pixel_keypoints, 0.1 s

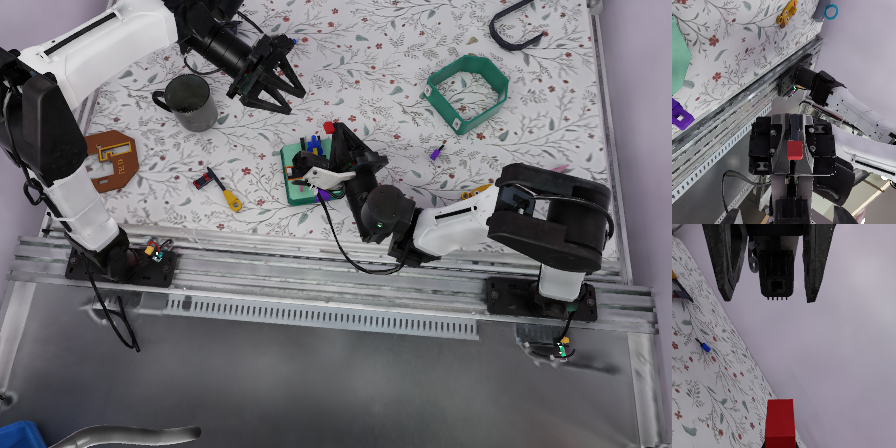R 7 -158 756, -32 -92 22, 53 -37 -77, 5. L -74 -204 729, 79 53 31, 54 -36 -77, 44. Camera 854, 1 -31 -95

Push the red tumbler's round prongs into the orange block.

R528457500501366497507357503 L395246501467299493449336499
